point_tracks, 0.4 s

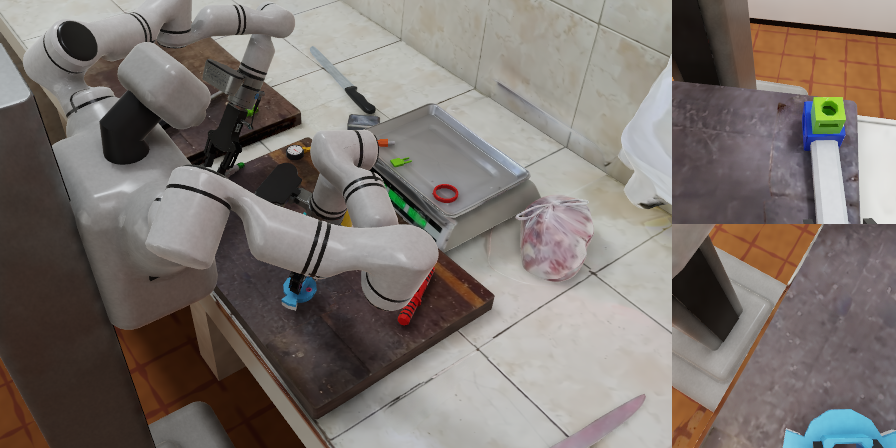R -61 99 1224, -24 63 74, 42 -62 66, 32. L -258 -125 1500, -39 88 28, -70 -48 52, 38. Camera 1010, 0 -73 -68
0: (315.8, 238.4, 1.135)
1: (294.2, 290.5, 1.207)
2: (307.5, 270.5, 1.241)
10: (235.3, 114.3, 1.467)
11: (207.4, 159.9, 1.515)
12: (224.1, 171.7, 1.485)

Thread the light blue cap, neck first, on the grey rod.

0: (296.8, 229.5, 1.141)
1: (278.1, 279.3, 1.217)
2: (288.0, 264.6, 1.243)
10: (235.4, 114.4, 1.467)
11: (207.6, 160.0, 1.515)
12: (224.0, 171.7, 1.485)
